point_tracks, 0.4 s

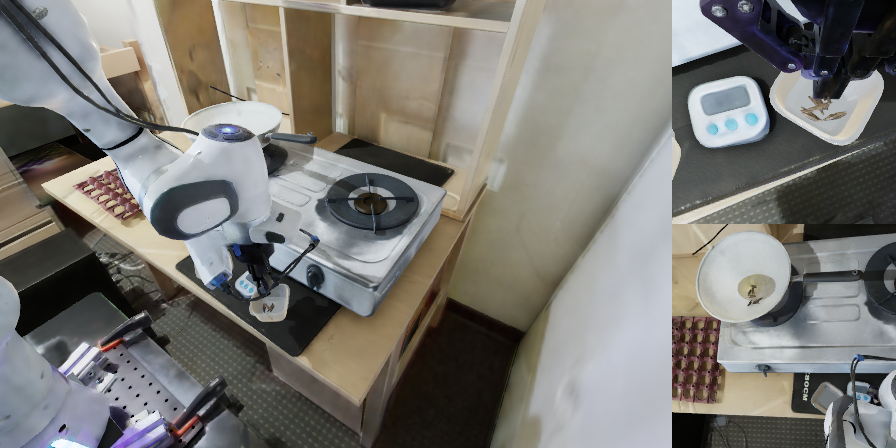R -147 134 688, 0 75 66, 54 55 -63, 7. Camera 624, -1 -76 -65
0: (254.2, 248.0, 0.609)
1: (260.7, 285.5, 0.696)
2: (266.1, 294.5, 0.679)

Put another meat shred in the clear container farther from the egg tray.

0: (256.2, 248.0, 0.609)
1: (262.6, 285.9, 0.696)
2: (267.8, 294.6, 0.679)
